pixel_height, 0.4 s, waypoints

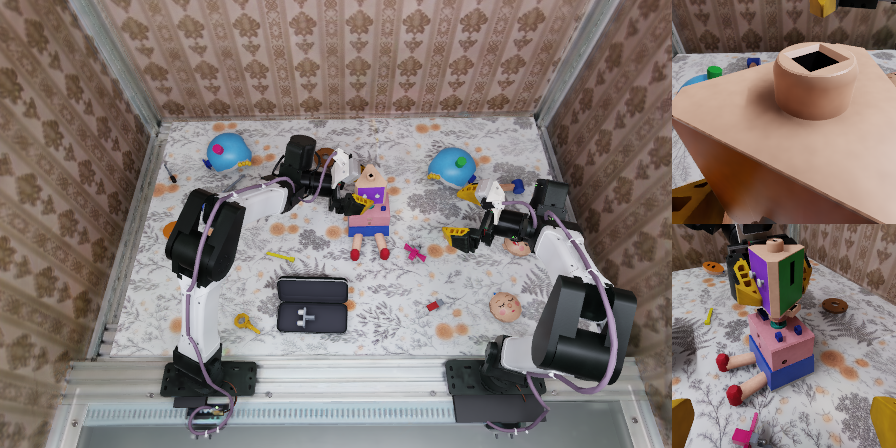R 234 774 461, -86 28 43, 45 -1 89, 92. L 53 811 547, 96 27 2, 2 1 -100, 62. Camera 958, -2 87 49, 100 3 0

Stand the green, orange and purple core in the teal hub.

R455213185500500500499 L368193136500500500459
